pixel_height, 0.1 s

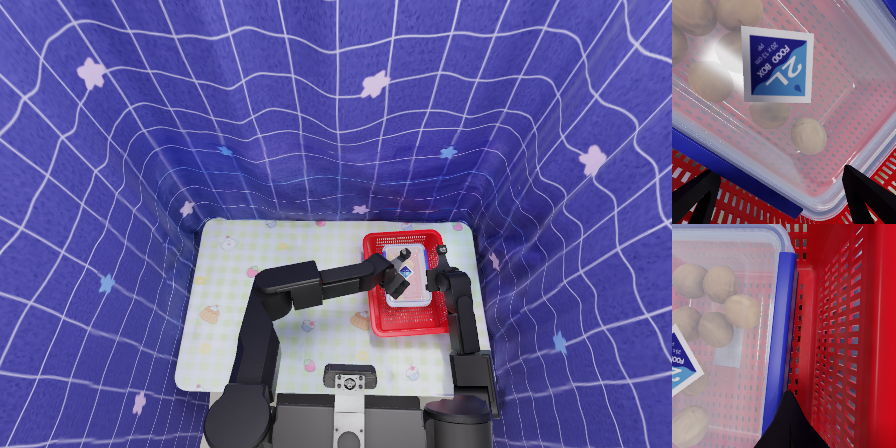R 288 1206 431, -17 88 44, 98 13 13, 0. L 153 1201 401, 29 96 0, 67 -20 -72, 81. Camera 1299, -2 89 46, 100 2 0

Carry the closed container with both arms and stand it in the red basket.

R426278086499495503500 L400289103500505496499
